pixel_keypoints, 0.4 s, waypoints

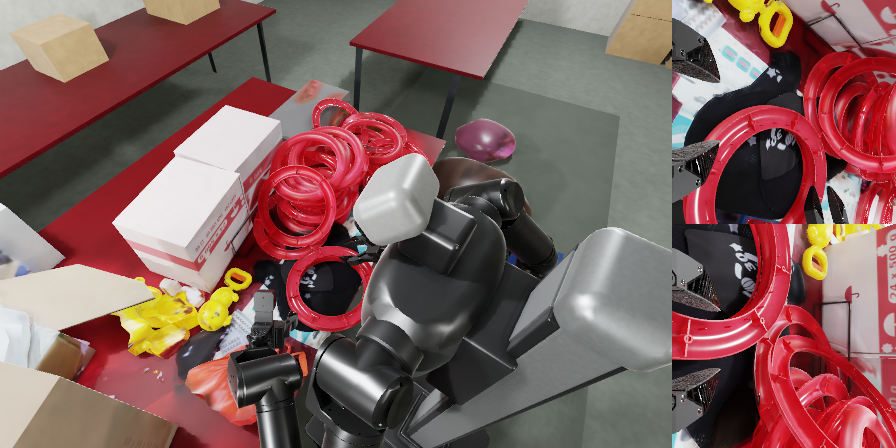R 27 98 1239, -83 11 55, 30 -74 60, 58. L -164 258 1002, 3 -13 99, 100 3 -3, 58. Camera 1104, 0 -61 -79

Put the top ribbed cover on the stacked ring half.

R538517459504536460512507466 L435659500458633500430631500
